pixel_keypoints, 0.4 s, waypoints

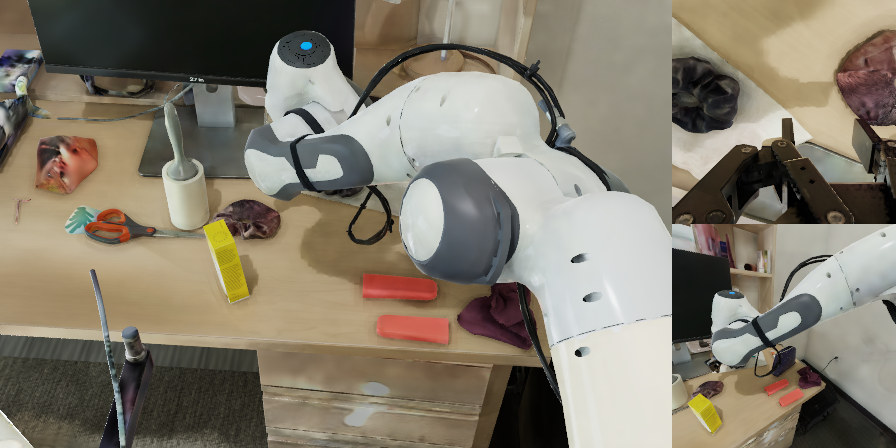R -82 -77 1283, -12 42 90, -89 35 -28, 47. Camera 936, 0 -70 -71

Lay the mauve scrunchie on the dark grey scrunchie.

R439395508445443506413466500
